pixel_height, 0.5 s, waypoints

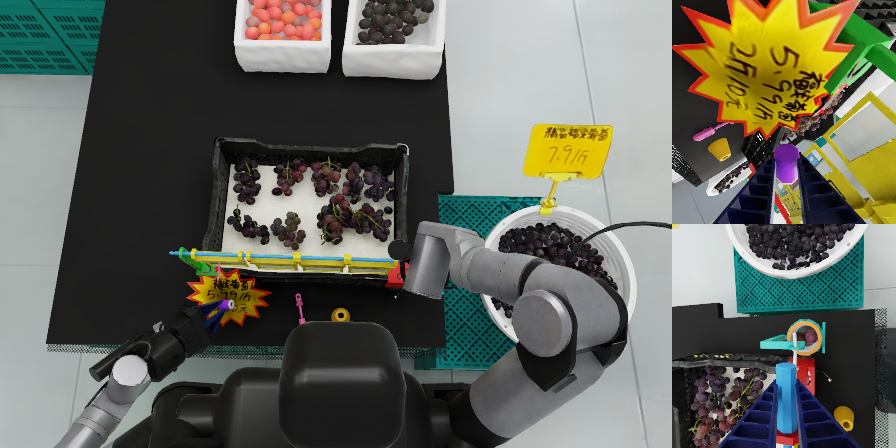R 241 1080 244, 32 93 20, -3 22 -98, 17. L -262 1227 165, 49 59 64, -28 -59 76, 21. Camera 1394, 1 96 29, 100 -2 0

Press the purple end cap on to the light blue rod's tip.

R437262314500500500483 L166279239541496526487
